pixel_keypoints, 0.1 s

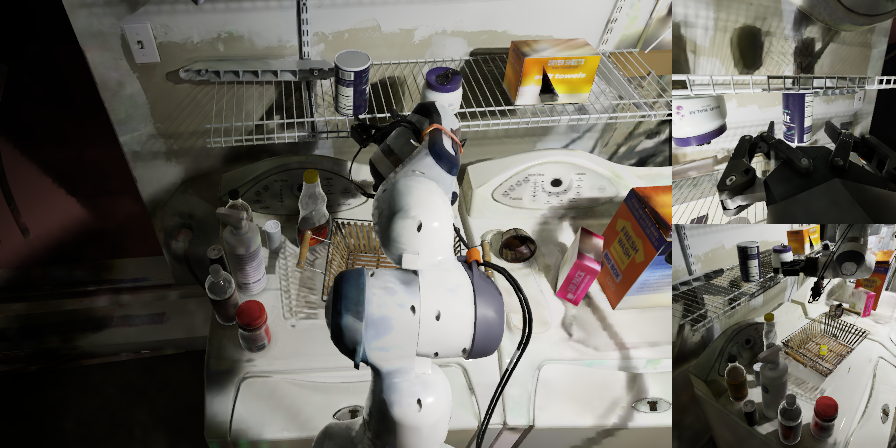R 87 -256 1205, -33 -65 68, -94 23 -24, 87. Camera 1102, 1 -66 -76

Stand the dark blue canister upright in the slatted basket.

R551374517553323513509337513
